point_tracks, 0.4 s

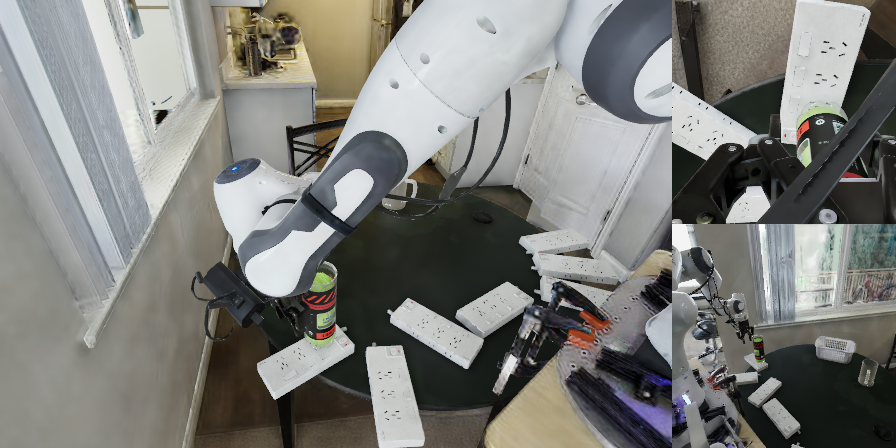R -88 191 710, 14 78 61, -66 -38 64, 54. Camera 738, 1 -83 -55
0: (276.3, 279.6, 0.637)
1: (302.7, 332.5, 0.686)
2: (280.6, 311.3, 0.734)

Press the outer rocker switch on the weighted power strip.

0: (270.3, 314.9, 0.666)
1: (293.3, 349.9, 0.739)
2: (288.5, 343.2, 0.753)
